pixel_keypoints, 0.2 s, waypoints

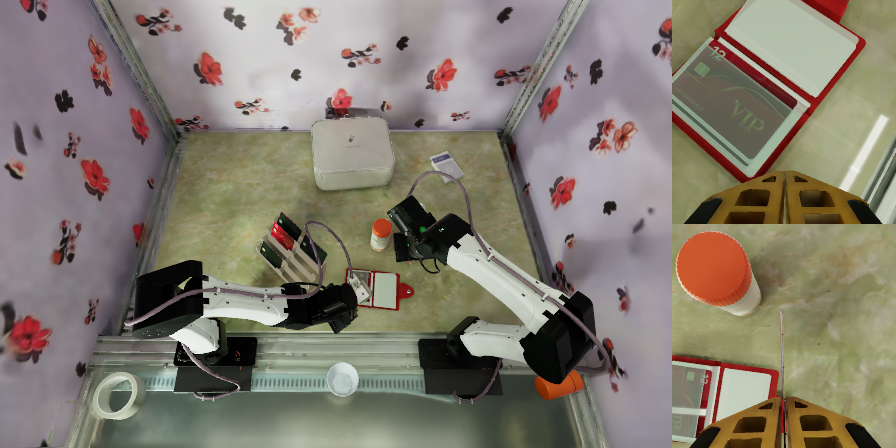R 182 57 912, 0 10 100, 100 -9 1, 0. L 38 208 942, 52 10 85, 53 74 -41, 0. Camera 977, 0 -50 -87

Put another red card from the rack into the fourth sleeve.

R603545510585547508590547508 L489628500517626500513616500
